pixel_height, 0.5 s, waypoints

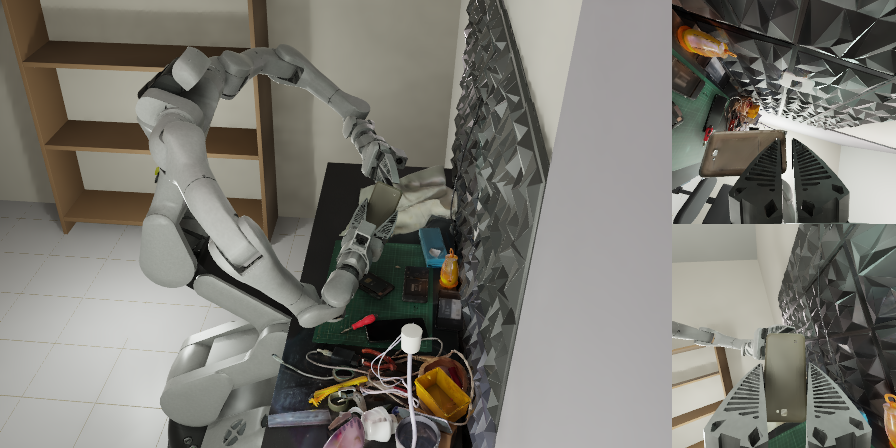R 116 1013 1548, 36 -14 92, 92 25 -32, 75. L 149 954 1578, 23 -1 -97, 30 -95 8, 19. Camera 1244, 0 56 83, 100 0 0

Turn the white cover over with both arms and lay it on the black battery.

R379213225491492496489 L394181284504502491534
